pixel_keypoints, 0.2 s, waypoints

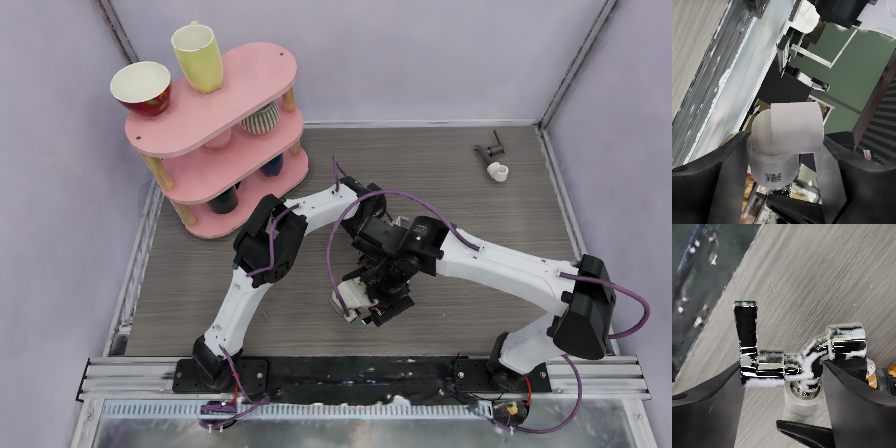R 86 156 875, -34 62 71, -58 -73 36, 60. L 122 130 918, 65 75 -9, 43 -47 -77, 49. Camera 991, -2 -52 -86

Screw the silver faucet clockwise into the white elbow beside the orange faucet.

R581599493547625524539599494 L520527497559587514553593477
